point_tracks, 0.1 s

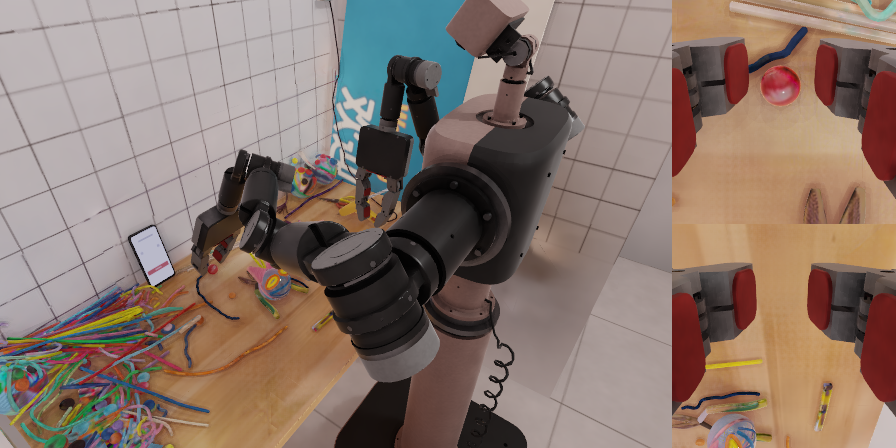R 104 -9 1204, -11 89 44, 76 36 -54, 40. L -355 111 1180, -37 57 73, 60 -45 66, 50. Camera 788, 0 -83 -56
0: (378.6, 181.7, 1.151)
1: (363.8, 217.1, 1.220)
2: (380.6, 224.6, 1.188)
10: (216.9, 240.3, 1.093)
11: (219.5, 257.4, 1.203)
12: (199.6, 269.9, 1.157)

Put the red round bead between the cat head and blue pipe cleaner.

0: (378.5, 181.7, 1.151)
1: (363.9, 217.2, 1.220)
2: (380.3, 224.5, 1.188)
10: (216.9, 240.9, 1.094)
11: (219.7, 258.2, 1.204)
12: (200.0, 270.6, 1.159)
